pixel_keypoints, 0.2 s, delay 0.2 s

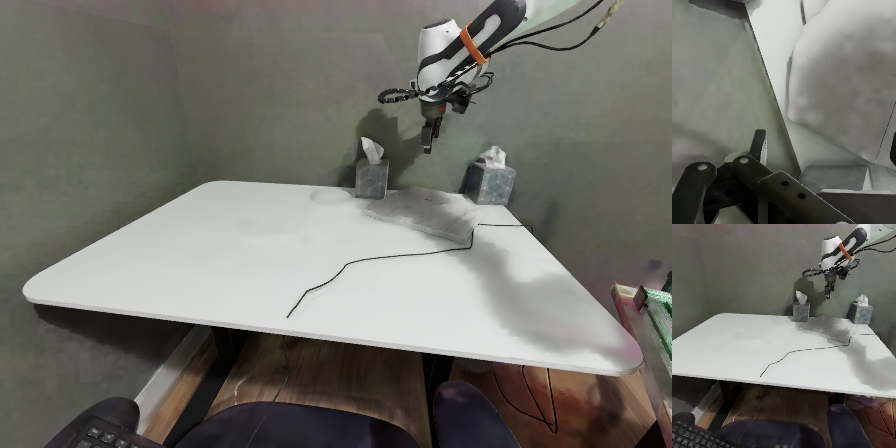R 311 -255 956, 20 67 72, -46 71 -54, 89. Camera 390, 1 -90 -43

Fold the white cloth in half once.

done
